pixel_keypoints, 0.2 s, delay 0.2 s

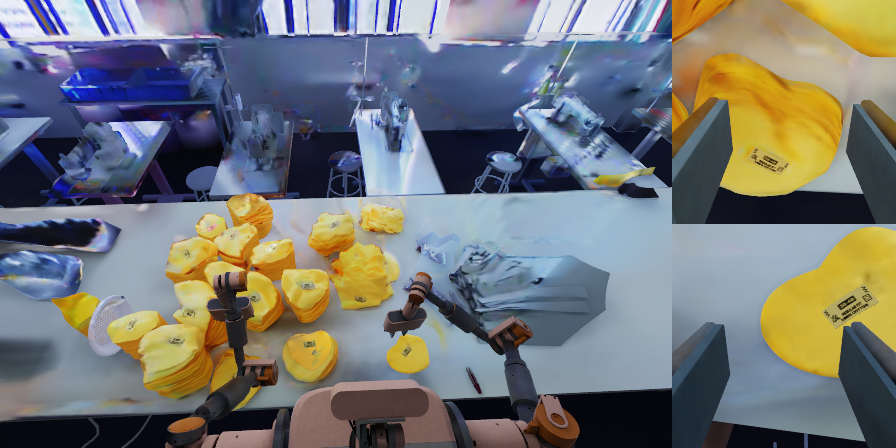R 244 432 1206, -6 67 74, 98 -8 16, 42. L -374 381 1171, -1 68 73, 100 -5 6, 43. Camera 1349, 0 -67 -74

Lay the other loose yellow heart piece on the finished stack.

R556688565544705562561700561 L396626500411647500397649500
